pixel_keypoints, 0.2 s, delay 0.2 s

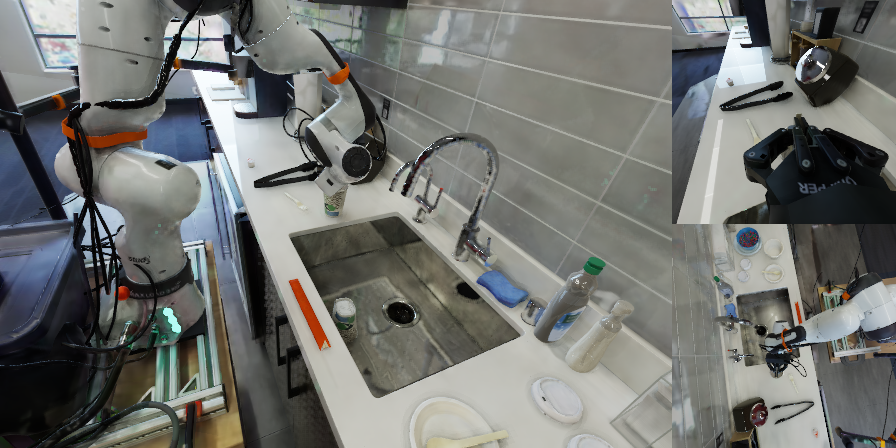R -6 -172 1069, -15 -10 98, 99 0 15, 8. Camera 803, 6 -82 -57

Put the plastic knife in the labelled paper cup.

R504421504492422503506422505
